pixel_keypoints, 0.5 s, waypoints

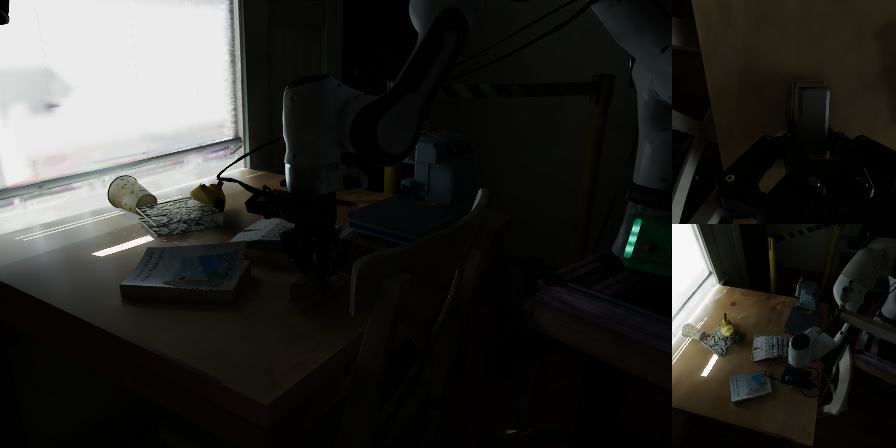R -33 105 997, 3 95 31, -82 -16 55, 36. Camera 449, 0 -95 -33

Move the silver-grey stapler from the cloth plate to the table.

R477500505482599517472595497
